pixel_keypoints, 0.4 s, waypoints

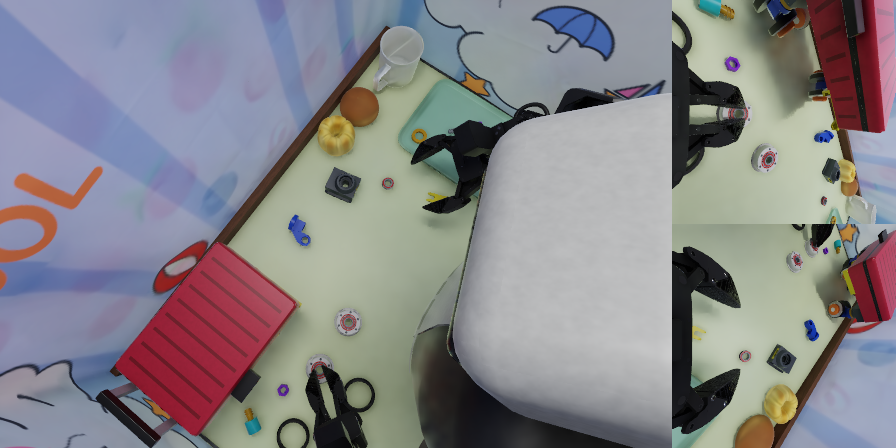R 165 -78 805, -64 29 72, -21 -96 20, 92. L -33 306 792, -30 -53 79, 91 -40 8, 14. Camera 871, 0 -21 -98

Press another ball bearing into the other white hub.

R621406512579467518570418508 L502803501490716500477725501
